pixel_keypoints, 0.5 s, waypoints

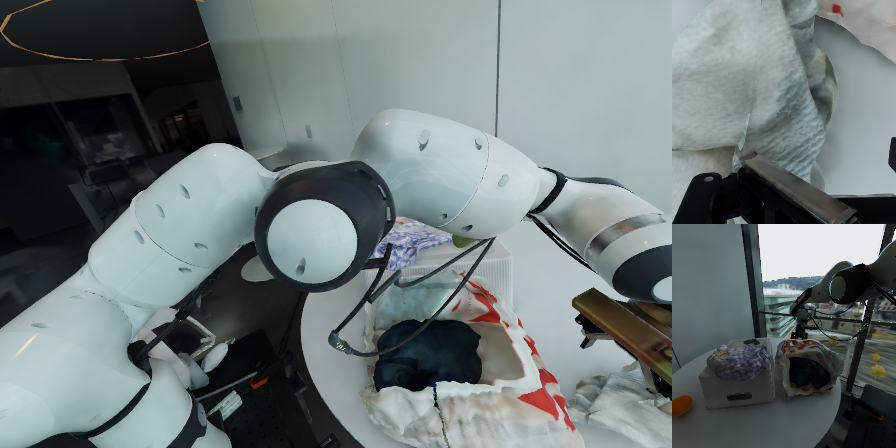R 478 253 475, 8 82 56, -28 -53 80, 88. Camera 564, -20 -90 -39

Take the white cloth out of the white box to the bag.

R833697454812782523750680494
